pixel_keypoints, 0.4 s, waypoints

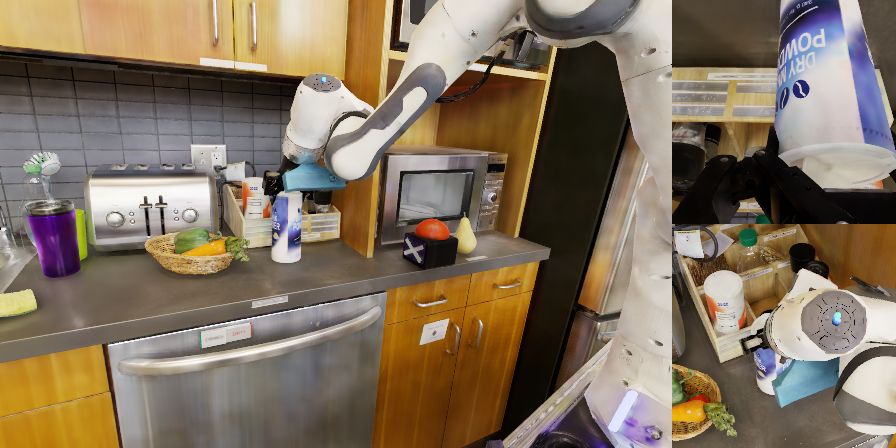R -126 -60 915, -30 58 76, -90 8 -42, 71. Camera 367, 5 -96 -29

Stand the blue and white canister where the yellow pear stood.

R460415502460464493441465512
